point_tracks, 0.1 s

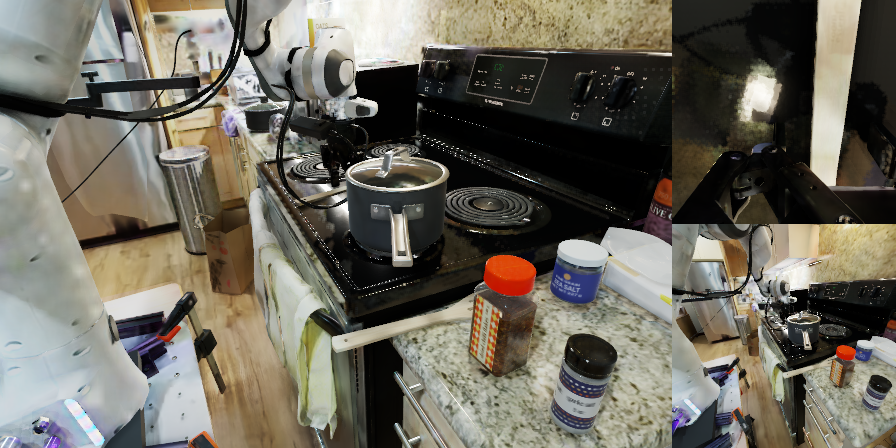R 19 -91 963, 7 90 43, -59 -31 75, 62. Camera 362, -6 -89 -45
0: (340.3, 138.1, 0.911)
1: (354.0, 190.9, 0.932)
2: (333.8, 182.9, 0.993)

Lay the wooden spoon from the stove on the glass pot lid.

0: (339.3, 137.3, 0.906)
1: (352.5, 190.5, 0.929)
2: (332.4, 181.9, 0.990)
